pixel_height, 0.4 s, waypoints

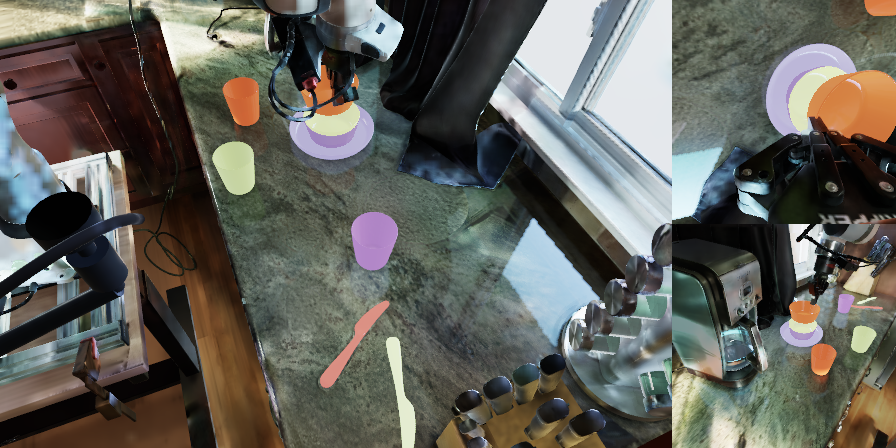R -1 540 704, -6 97 25, -31 -26 92, 2. Camera 679, -1 80 60, 100 1 0

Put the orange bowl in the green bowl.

R341102133498497502498
